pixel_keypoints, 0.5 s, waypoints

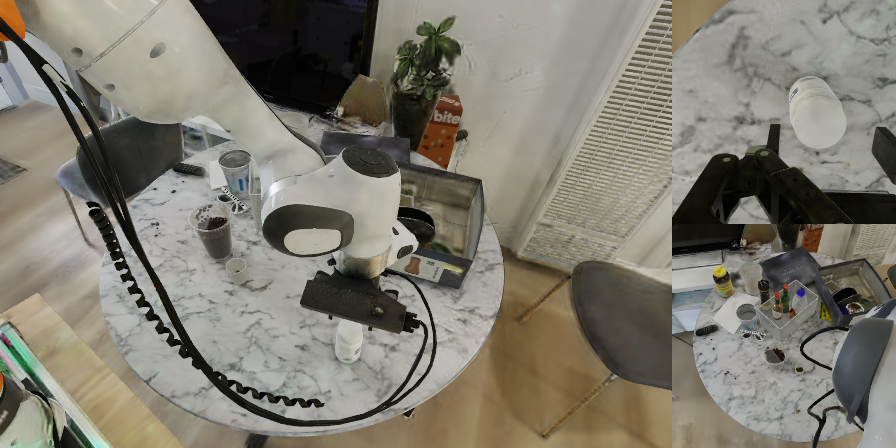R 28 173 678, -3 73 68, -95 -23 19, 70. Camera 735, 3 -71 -70

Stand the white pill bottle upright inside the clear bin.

R520582510541651511491631512
